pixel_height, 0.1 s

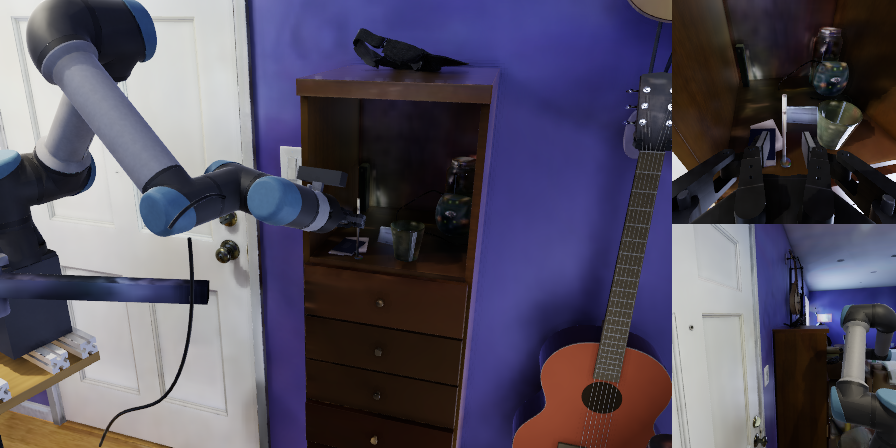R 28 377 1047, 46 40 79, 87 -1 -50, 36. Camera 493, 0 35 94, 100 0 0

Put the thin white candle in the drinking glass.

R357215113502500500501
